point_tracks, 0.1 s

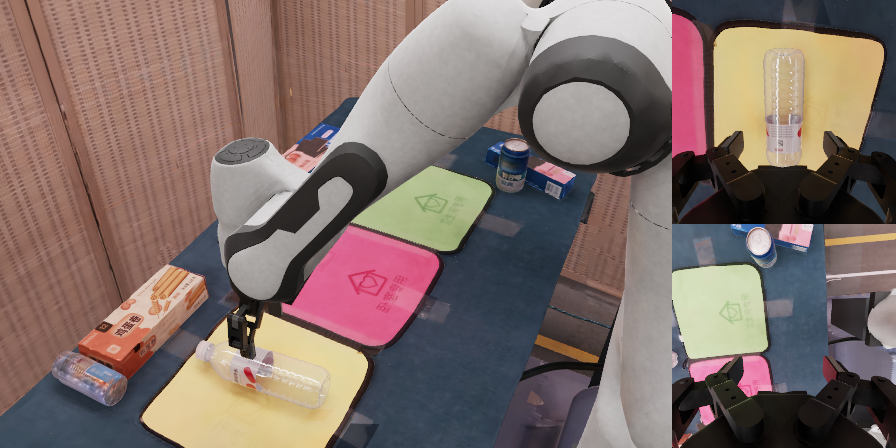R 340 -223 1166, 0 78 63, 83 35 -43, 85. L -113 167 1000, 1 78 62, -37 58 -72, 85. Camera 880, -1 -78 -62
0: (539.2, 34.9, 1.091)
1: (498.3, 91.7, 1.188)
2: (554.5, 107.4, 1.143)
10: (255.9, 275.1, 0.925)
11: (246.3, 357.4, 0.962)
12: (277.5, 309.5, 1.038)

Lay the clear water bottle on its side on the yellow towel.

10: (256.8, 274.2, 0.922)
11: (247.4, 356.7, 0.960)
12: (278.7, 308.5, 1.035)
